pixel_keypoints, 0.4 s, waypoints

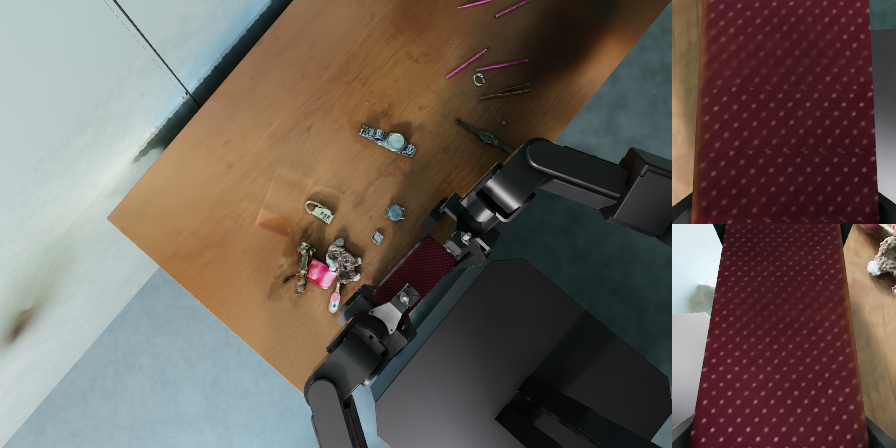R 174 49 940, -52 62 59, -72 -69 8, 69. L 89 138 932, 38 -31 87, 73 68 -7, 69. Camera 981, 0 -9 -100

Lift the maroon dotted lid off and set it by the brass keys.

R655470465623564469586513467 L531676463572647467535595466
